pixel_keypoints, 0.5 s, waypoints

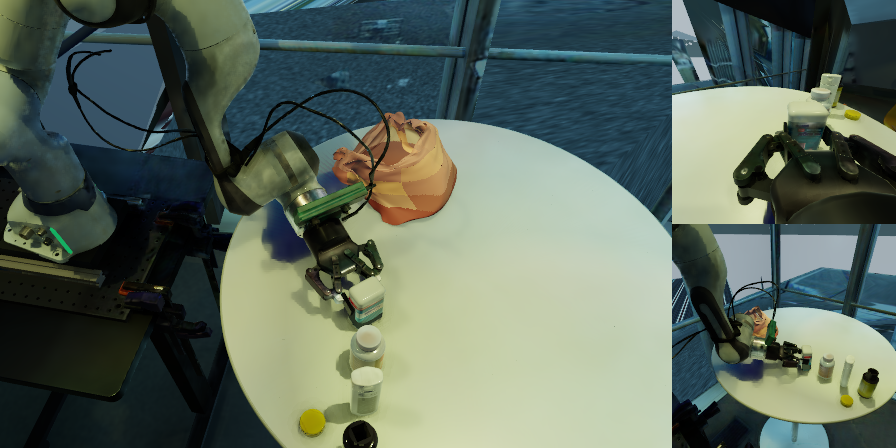R 51 134 939, 49 79 -37, -86 39 -33, 57. Camera 862, 0 -64 -77

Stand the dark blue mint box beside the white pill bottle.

R497534501540611493522625507
